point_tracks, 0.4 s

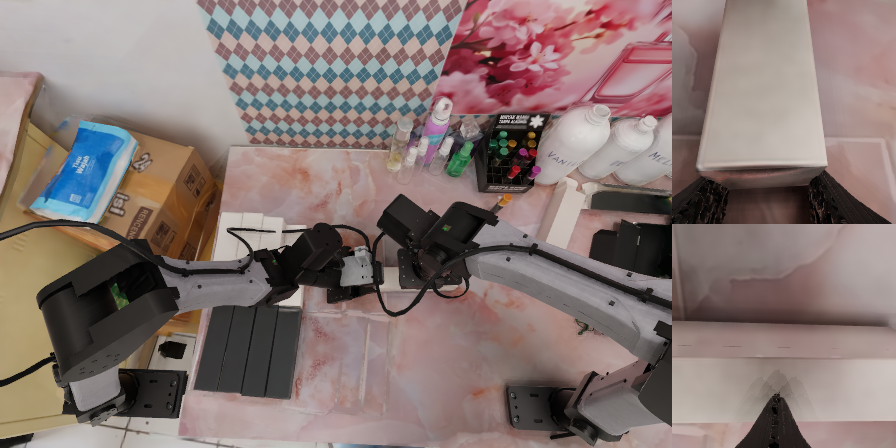R 162 101 676, 5 34 94, 100 -4 -4, 0. L 72 115 720, 81 21 54, 1 93 -37, 41. Camera 728, -1 -37 -93
0: (433.4, 261.7, 0.563)
1: (415.3, 276.9, 0.676)
2: (425.9, 276.5, 0.675)
10: (322.4, 272.5, 0.655)
11: (372.2, 295.5, 0.709)
12: (370.9, 266.1, 0.731)

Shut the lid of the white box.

0: (437.4, 261.2, 0.526)
1: (414.9, 277.0, 0.639)
2: (426.0, 276.8, 0.639)
10: (322.3, 272.5, 0.655)
11: (372.1, 294.9, 0.709)
12: (370.8, 266.8, 0.731)
